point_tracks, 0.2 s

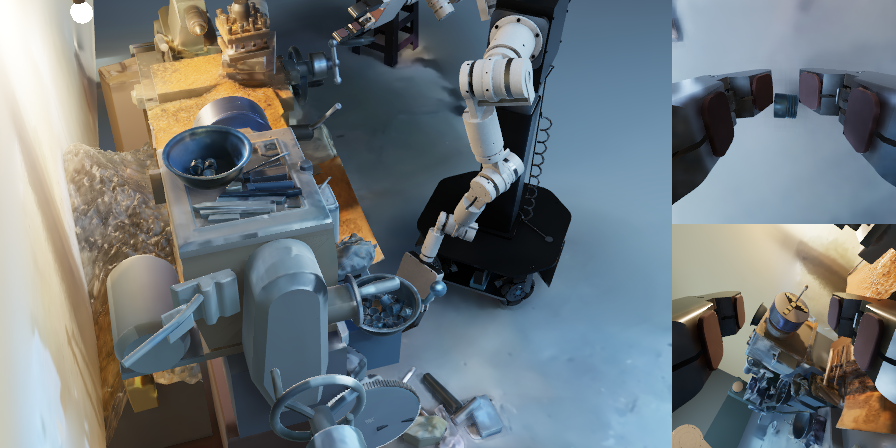R 31 -626 2511, -66 45 -61, -39 49 78, 101. L 226 369 2882, -28 85 44, -66 -51 56, 27. Base. Head 10 62. Camera 2258, 0 -74 -67
0: (370.1, 13.4, 2.584)
1: (353.9, 10.9, 2.464)
2: (338.4, 37.3, 2.558)
10: (409.4, 299.4, 2.829)
11: (394.2, 322.7, 2.895)
12: (403.3, 330.2, 2.869)
base: (0.000, 0.000, 0.000)
head: (0.172, 1.084)

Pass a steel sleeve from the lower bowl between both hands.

0: (370.0, 13.4, 2.584)
1: (353.9, 11.0, 2.464)
2: (338.4, 37.4, 2.558)
10: (409.1, 299.9, 2.830)
11: (394.0, 323.2, 2.896)
12: (403.0, 330.6, 2.870)
